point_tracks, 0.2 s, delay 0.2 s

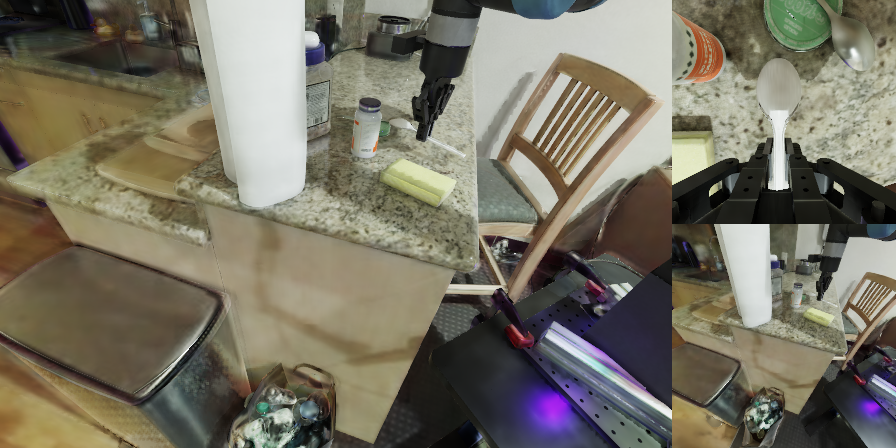R 175 -184 636, -6 75 66, 63 -48 61, 10. Camera 323, 6 -75 -66
0: (441.9, 64.4, 0.557)
1: (421.6, 132.4, 0.627)
2: (428.6, 127.8, 0.645)

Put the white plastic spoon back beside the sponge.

0: (438.8, 79.0, 0.571)
1: (420.4, 143.3, 0.644)
2: (425.1, 140.0, 0.656)
